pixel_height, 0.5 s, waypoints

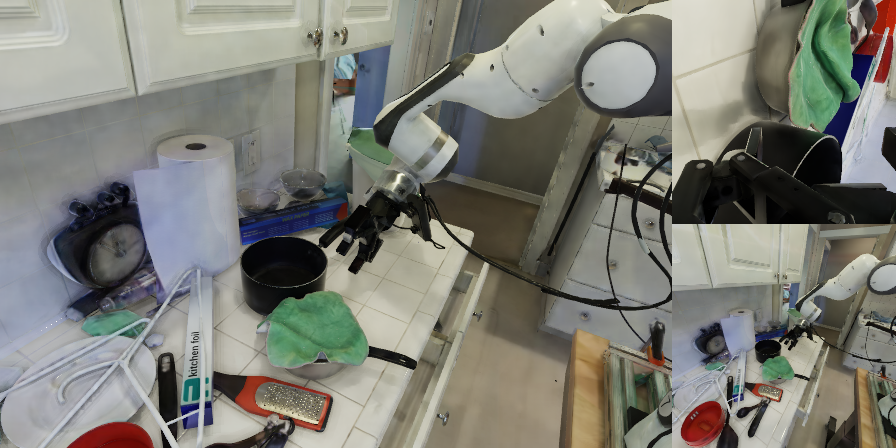R 57 489 656, -51 56 -65, -35 -83 -44, 88. Camera 602, 4 52 86, 100 -8 0

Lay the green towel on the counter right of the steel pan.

R332292077502501499500
